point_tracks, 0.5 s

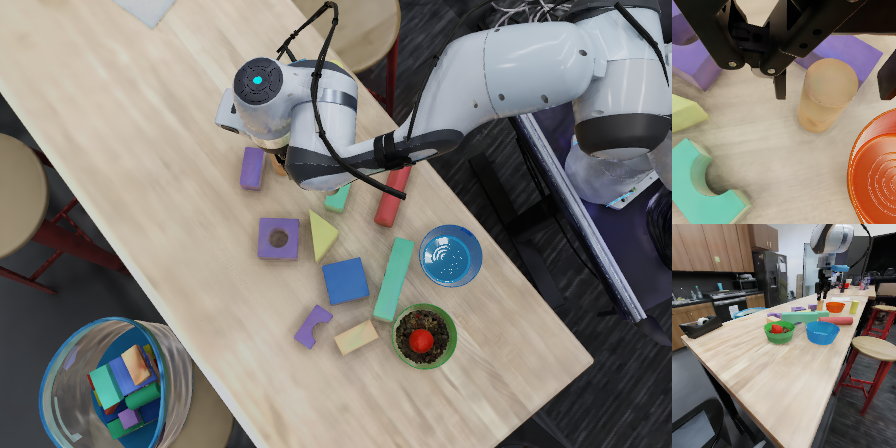R -101 -134 1206, 2 17 98, -47 -87 16, 67. Camera 1243, 0 -19 -98
0: (275.1, 132.4, 1.087)
1: (293.0, 172.5, 1.198)
2: (271.7, 132.9, 1.213)

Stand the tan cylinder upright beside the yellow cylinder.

0: (275.2, 135.7, 1.102)
1: (291.6, 175.9, 1.213)
2: (270.2, 136.3, 1.227)
